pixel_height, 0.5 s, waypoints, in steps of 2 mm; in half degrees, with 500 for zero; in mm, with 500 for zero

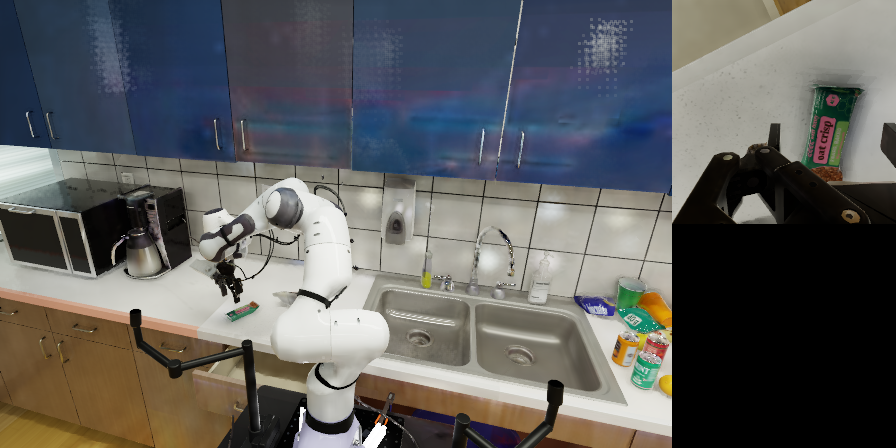R -387 815 1291, 7 100 1, -75 5 66, 74. Camera 1102, 0 37 93, 100 0 0

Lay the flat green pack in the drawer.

R232294146499513508501
